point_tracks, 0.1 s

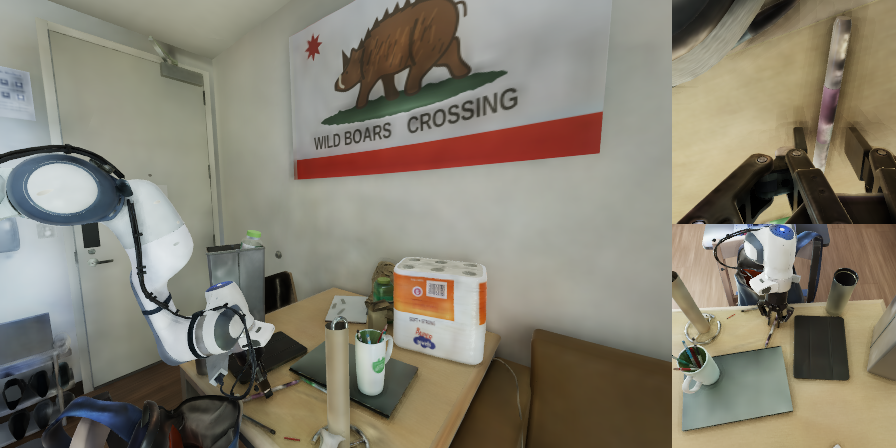R -200 476 777, 28 93 25, -47 -9 88, 35. Camera 568, -2 -99 -11
0: (251.3, 355.6, 0.747)
1: (268.8, 395.3, 0.753)
2: (264.1, 383.4, 0.801)

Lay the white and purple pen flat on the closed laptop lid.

0: (251.3, 355.6, 0.747)
1: (267.3, 391.3, 0.768)
2: (265.6, 386.9, 0.786)
